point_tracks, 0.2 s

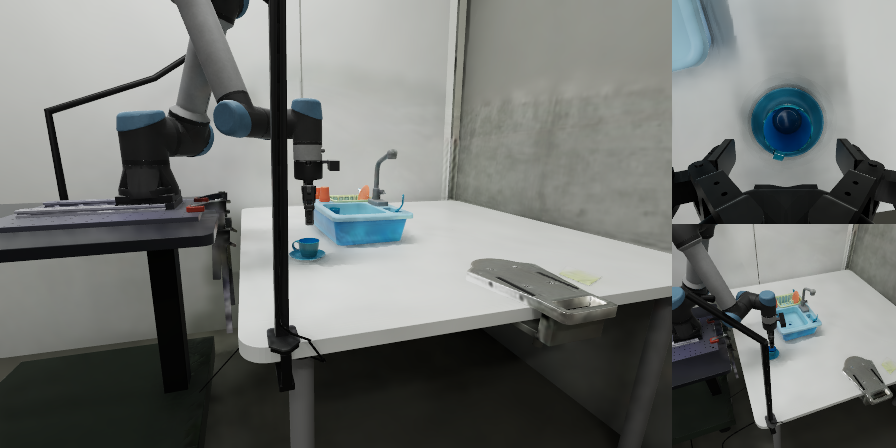R -72 -14 868, 0 97 23, 9 22 -97, 85. Camera 290, 1 -97 -23
0: (308.5, 174.0, 0.841)
1: (309.2, 215.1, 0.919)
2: (309.6, 223.3, 0.817)

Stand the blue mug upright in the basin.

0: (308.6, 182.6, 0.844)
1: (309.0, 223.0, 0.919)
2: (309.3, 231.6, 0.824)
